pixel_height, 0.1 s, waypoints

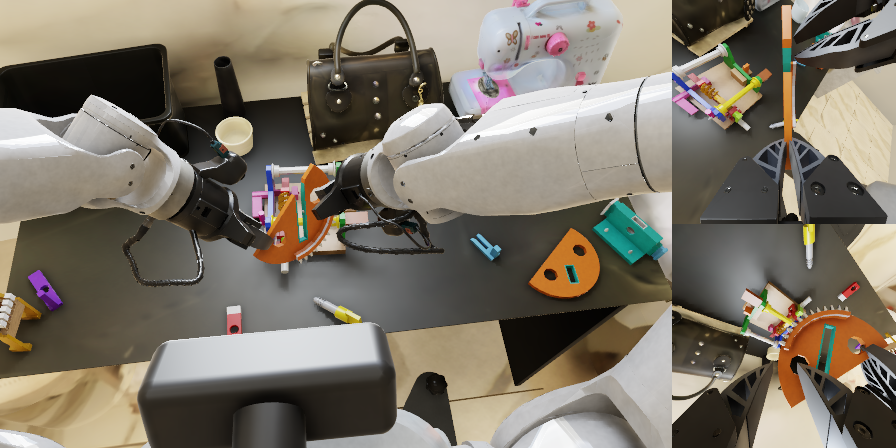R -8 599 422, -42 80 43, -74 -2 -67, 30. L -99 632 347, 57 82 4, 62 -40 -67, 8. Camera 856, 0 86 51, 100 0 0

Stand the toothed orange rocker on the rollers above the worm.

R338183277500500500501 L266243224501498499492
